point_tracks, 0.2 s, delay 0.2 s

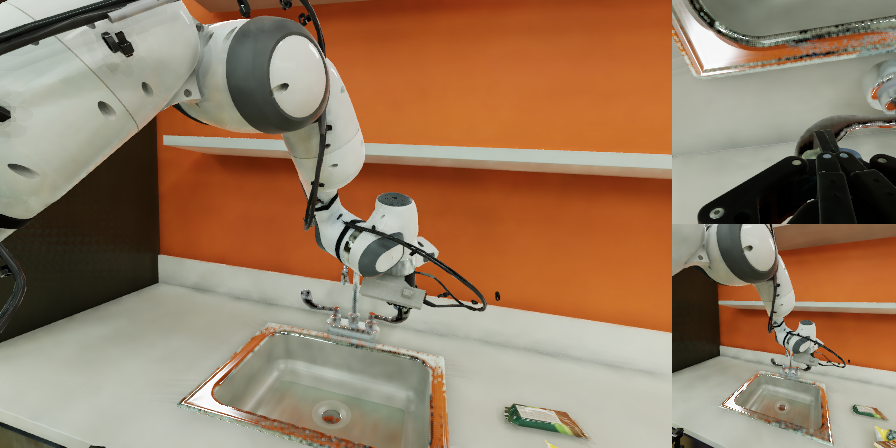R 167 226 842, 15 80 57, -91 -12 41, 0. Camera 441, 6 -99 -16
0: (399.2, 278.7, 0.773)
1: (404.9, 312.6, 0.837)
2: (397.1, 310.8, 0.846)

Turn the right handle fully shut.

0: (398.3, 272.9, 0.743)
1: (413.5, 309.9, 0.800)
2: (388.4, 304.1, 0.827)
